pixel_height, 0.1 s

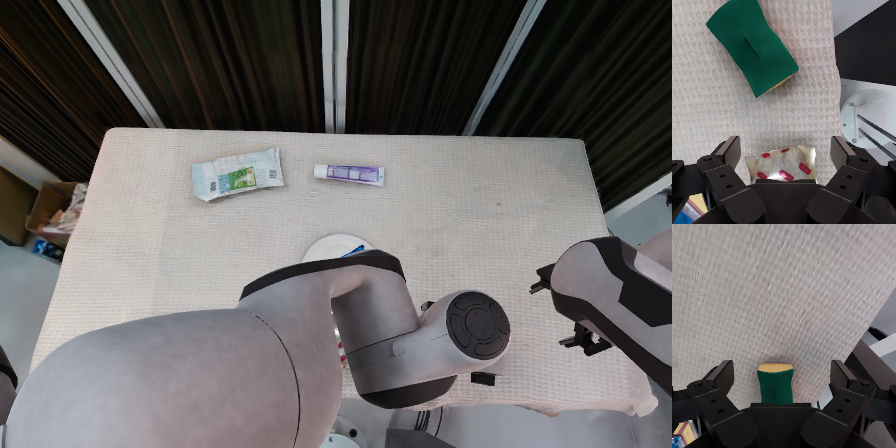R 357 706 113, -16 98 -6, 37 0 -93, 85. L 140 752 60, 0 100 0, -18 0 -98, 80. Camera 846, -1 93 37, 100 1 0

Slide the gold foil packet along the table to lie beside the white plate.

R550315139500500500501 L418351093500500500501
